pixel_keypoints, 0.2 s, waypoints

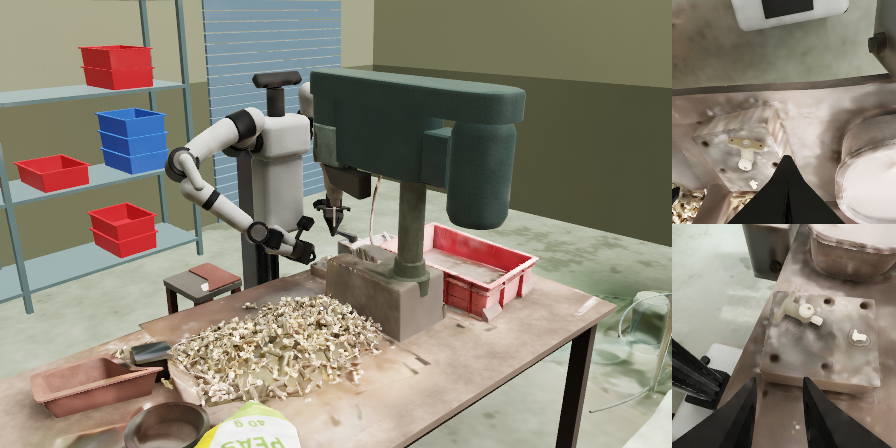R -85 104 1905, 42 28 86, 85 22 -49, 29. L -11 31 2030, -3 99 17, 85 -6 52, 0. Camera 832, 0 -94 -34

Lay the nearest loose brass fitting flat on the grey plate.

R448535489461546490475554486 L505457510505508509500509508
